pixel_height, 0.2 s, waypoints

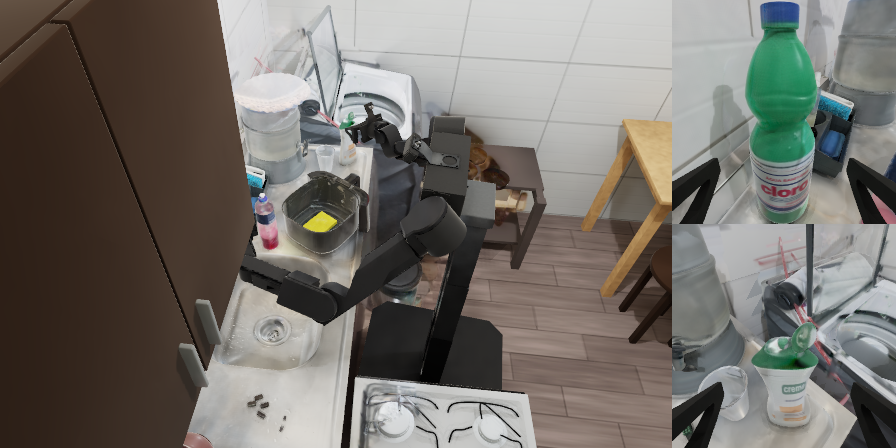R 82 1120 1578, -60 31 74, 78 1 63, 99. L -344 1160 1116, -39 11 92, 92 -1 39, 99. Base. Camera 1470, 0 73 69, 100 0 0

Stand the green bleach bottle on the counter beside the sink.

R358128344500502501500 L229221310 B500500500
